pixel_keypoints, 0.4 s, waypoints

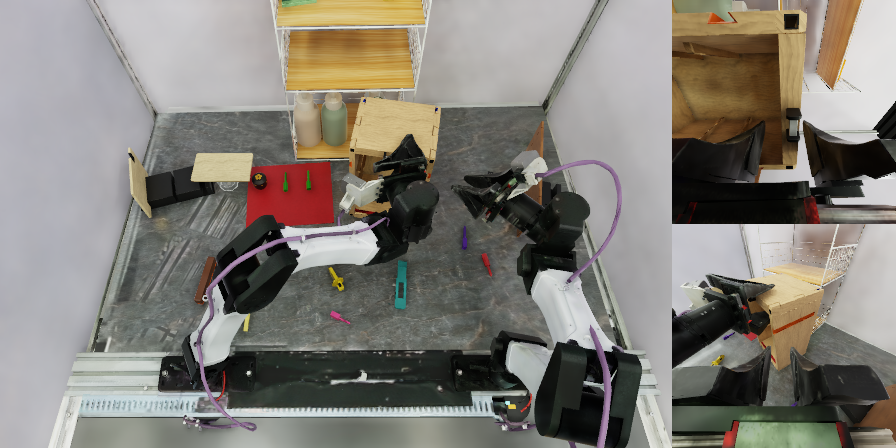R 251 -80 863, -70 -64 32, 71 -62 33, 30. L 139 -149 893, -22 -84 50, -1 -51 -86, 57. Camera 955, -3 -50 -87

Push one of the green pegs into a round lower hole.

R677497501619451500636427502 L586461494571367491565408498
